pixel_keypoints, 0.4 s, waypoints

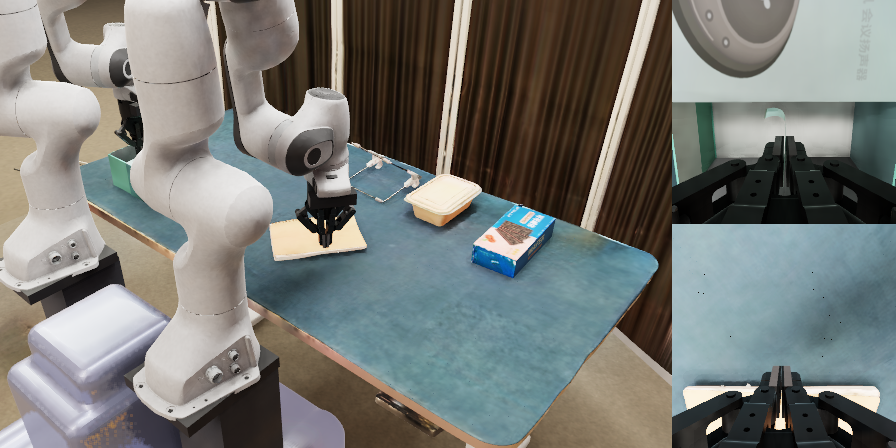R -23 31 1326, -2 82 58, -98 11 -18, 1. L -515 -194 1659, 0 85 53, -63 41 -66, 2. Camera 807, 0 -85 -53

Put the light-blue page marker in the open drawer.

R490451499492522499485522500 L302344510307408512312405509
